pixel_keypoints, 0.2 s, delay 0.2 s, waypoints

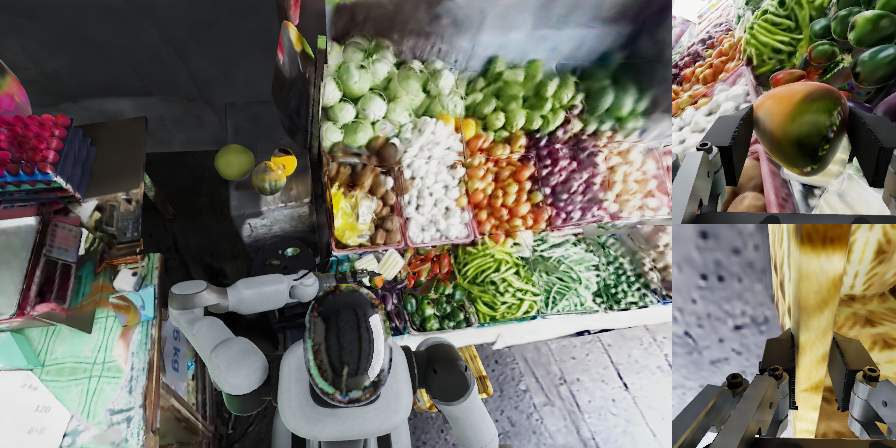R 530 744 1447, 25 29 92, -21 -92 34, 20. L 154 211 1266, 90 3 44, -22 89 40, 58. Camera 1868, 1 -50 -86

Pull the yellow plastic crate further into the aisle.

R631781489632786485625758493 L513587499539596498544574502
